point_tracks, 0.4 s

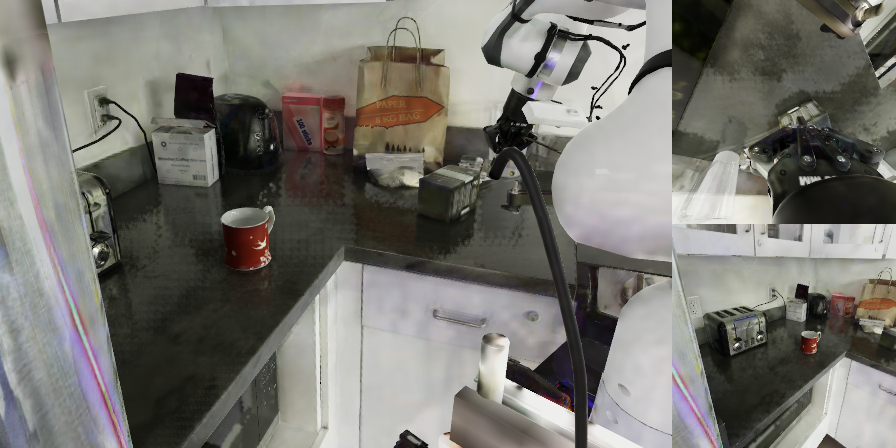R 348 -131 1220, -24 79 57, -93 -1 -37, 0. Camera 539, 0 -91 -42
0: (520.1, 113.8, 1.152)
1: (500.4, 163.7, 1.224)
2: (492.7, 163.2, 1.216)

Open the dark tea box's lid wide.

0: (513.7, 121.4, 1.165)
1: (492.4, 170.5, 1.234)
2: (485.2, 169.9, 1.226)
